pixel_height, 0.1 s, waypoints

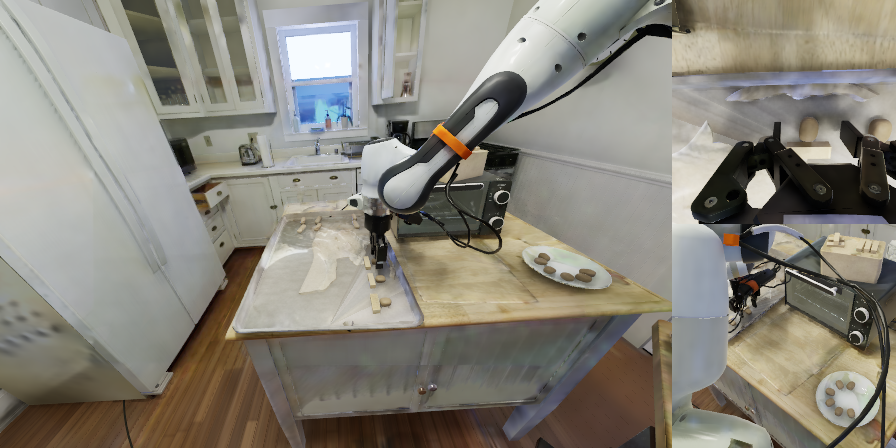R 100 404 516, 0 100 0, 3 0 -100, 66. Camera 428, -3 47 88, 100 7 0

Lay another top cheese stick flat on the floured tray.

R377249063499500500501
